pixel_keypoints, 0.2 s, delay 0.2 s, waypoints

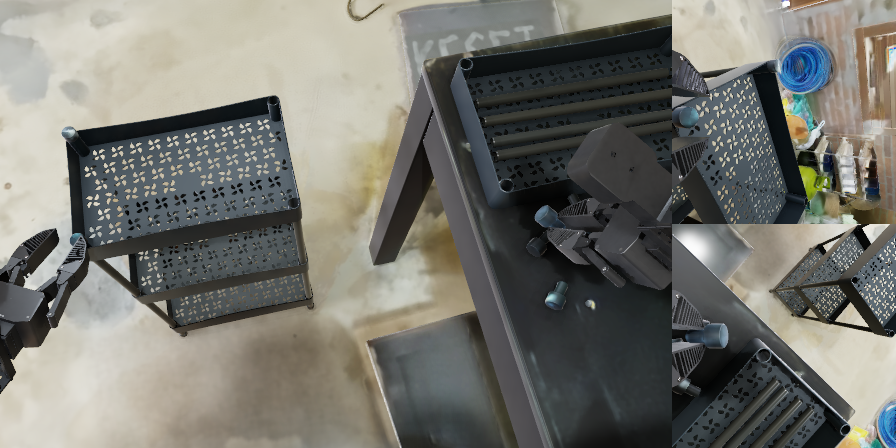R 245 6 675, -28 -1 96, 56 -82 15, 10. L -355 27 835, 24 -67 70, 96 25 -9, 34. Camera 1467, 0 -35 -94

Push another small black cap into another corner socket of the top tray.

R726494548630476517640454516 L177624462255526465212508466
